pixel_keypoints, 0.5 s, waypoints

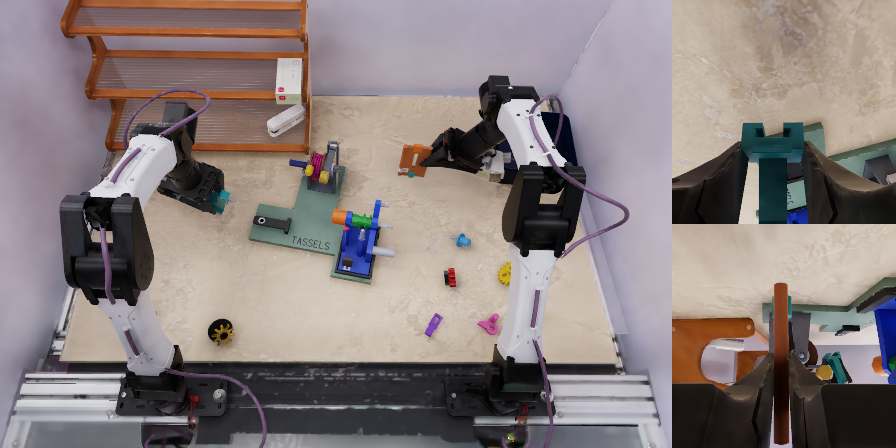R 201 -137 1061, -50 37 78, -9 87 -48, 9. L -262 -51 1031, -3 31 95, 39 -87 29, 40. Camera 966, 1 -48 -88

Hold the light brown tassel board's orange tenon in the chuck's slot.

R619366476580400476582412484 L374438566400478541398490549
